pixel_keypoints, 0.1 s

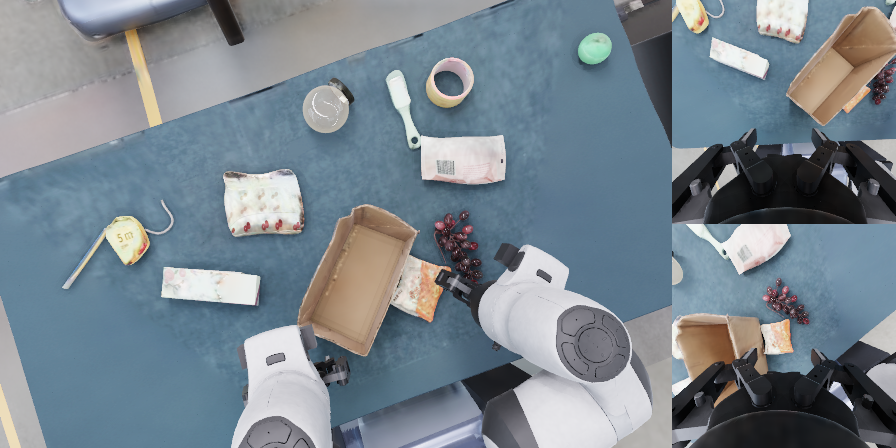R 218 118 758, -7 1 100, 86 51 6, 85. L -55 221 685, -2 9 100, 96 -27 5, 85. Camera 952, 0 -7 -100

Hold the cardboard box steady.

R642619562588587551641623552 L468736528502680524443735522
